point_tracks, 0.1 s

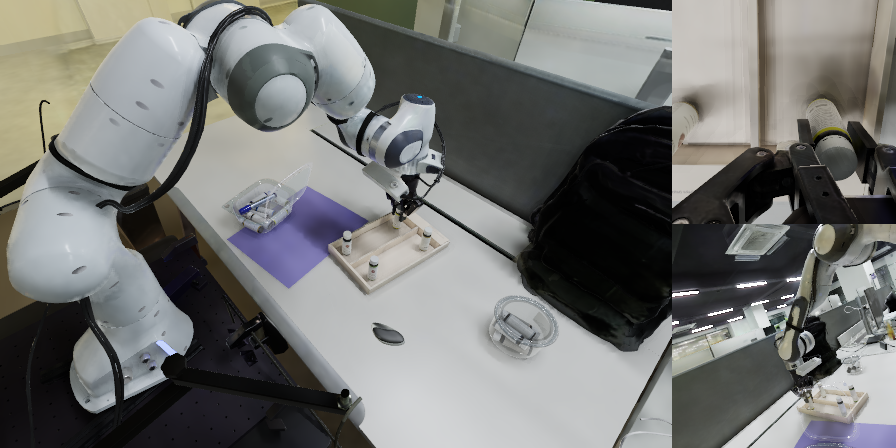R 181 -29 1021, 0 71 70, -56 -58 59, 24. Camera 753, 0 -71 -70
0: (404.9, 180.5, 0.937)
1: (404.5, 218.4, 1.008)
2: (394.2, 209.7, 1.034)

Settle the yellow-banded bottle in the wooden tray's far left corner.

0: (403.8, 181.0, 0.940)
1: (400.7, 216.3, 1.018)
2: (396.0, 212.4, 1.030)
